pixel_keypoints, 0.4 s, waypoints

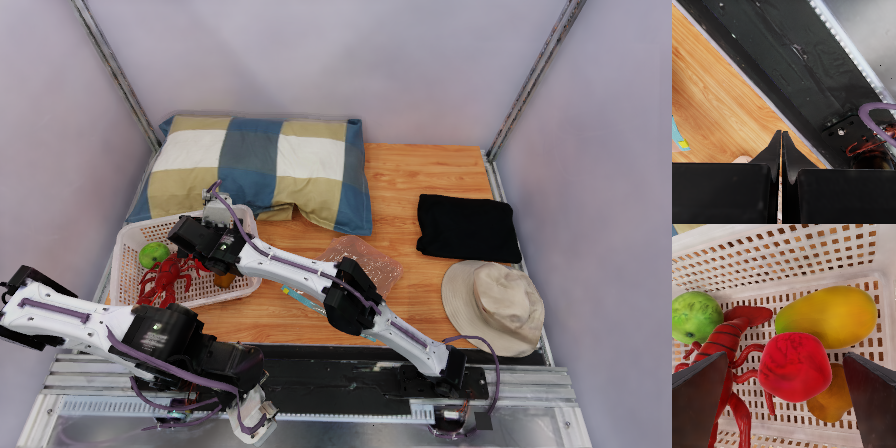R -320 50 899, -38 -27 88, 91 6 41, 88. L -158 280 670, 35 59 73, -68 69 -23, 0. Camera 919, 2 -54 -84

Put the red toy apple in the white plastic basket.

R375571542350544540396546538 L377692500
